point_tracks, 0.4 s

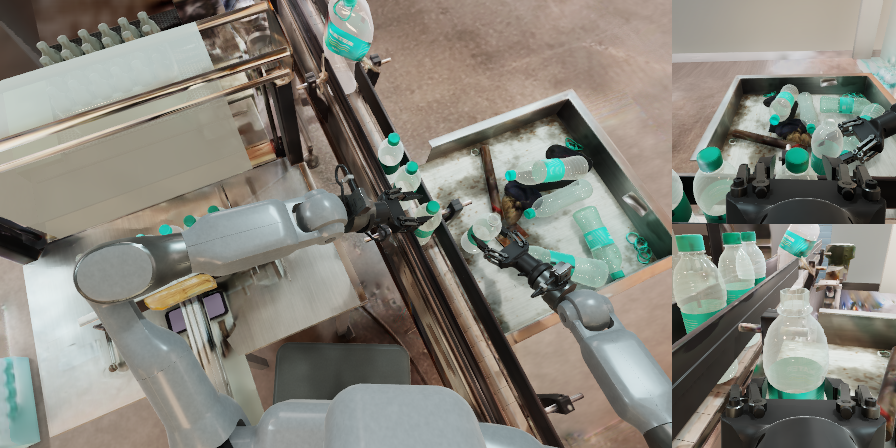R 390 19 1092, -52 -56 65, 83 -53 20, 62. L 202 -39 938, 82 -12 56, 36 86 -35, 55. Camera 1228, 0 -37 -93
0: (519.3, 259.0, 1.015)
1: (471.3, 239.3, 1.084)
2: (494.5, 223.0, 1.100)
10: (384.8, 212.6, 0.871)
11: (431.7, 221.2, 0.925)
12: (417.3, 193.3, 0.951)

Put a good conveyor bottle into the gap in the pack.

0: (518.9, 259.4, 1.015)
1: (467.0, 242.6, 1.081)
2: (497.9, 220.9, 1.104)
10: (394.4, 213.9, 0.899)
11: (438.5, 220.4, 0.955)
12: (425.7, 196.3, 0.978)
